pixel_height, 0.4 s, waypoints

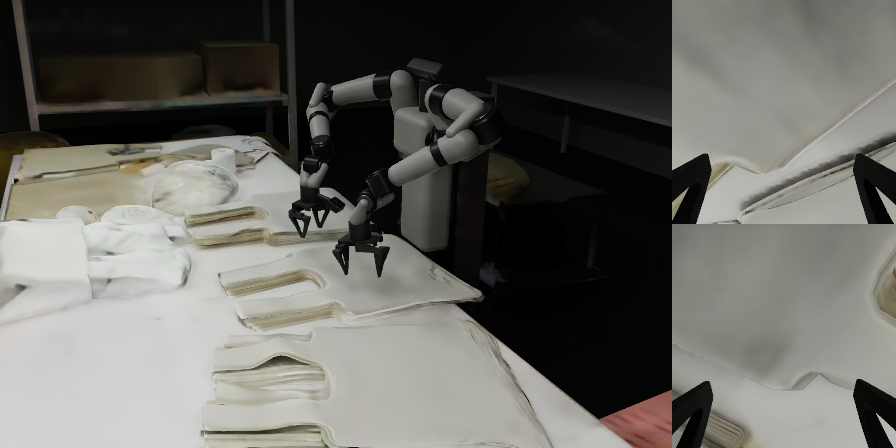R -74 706 1890, 2 100 1, -53 2 -85, 89. L 69 719 1611, 7 99 -11, 91 -11 -40, 89. Camera 820, 0 34 94, 100 0 0

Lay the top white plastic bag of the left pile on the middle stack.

R312236128499450501500 L371279103495553492500
